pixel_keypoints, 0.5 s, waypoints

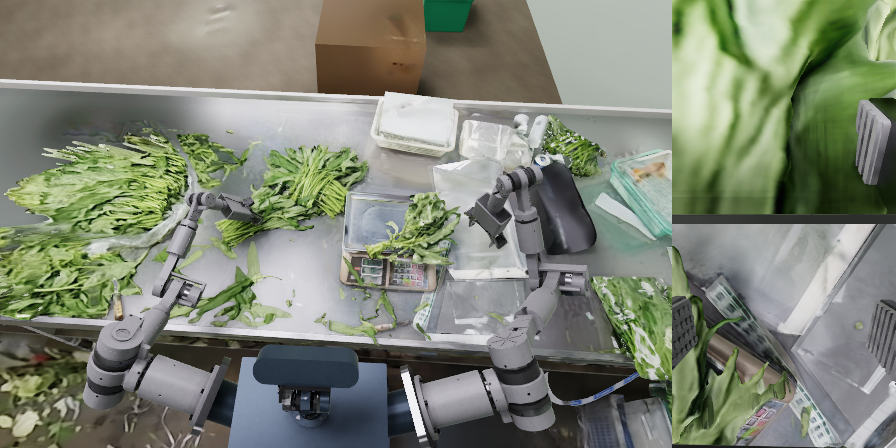R 460 34 1217, 17 39 90, 55 72 -42, 80. L -287 -41 1505, 52 11 85, 55 71 -43, 53. Camera 1315, 0 -50 -87

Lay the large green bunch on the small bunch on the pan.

R652493500633497502657536498 L405478500431491503425478496
